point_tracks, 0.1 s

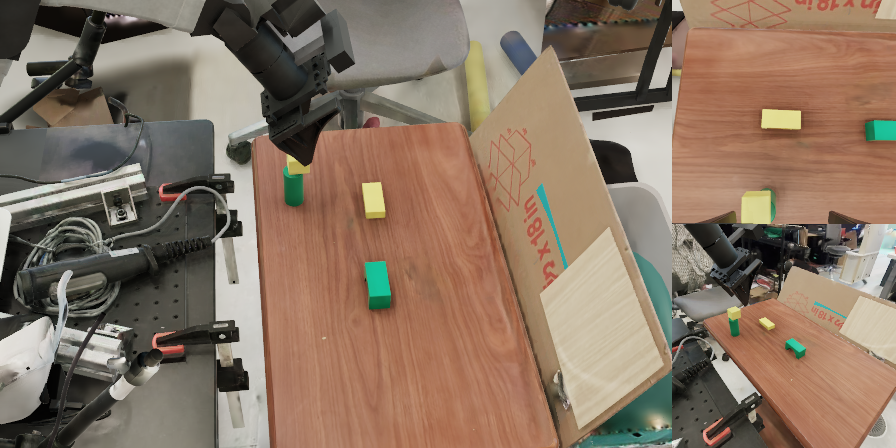R -48 -115 1277, 54 53 65, 12 72 -68, 74. Camera 1009, 0 -67 -74
0: (248.9, 85.2, 1.198)
1: (298.0, 118.3, 1.309)
2: (304.1, 163.4, 1.245)

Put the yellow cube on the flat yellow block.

0: (235.0, 71.8, 1.192)
1: (282.7, 103.8, 1.305)
2: (290.6, 149.6, 1.243)
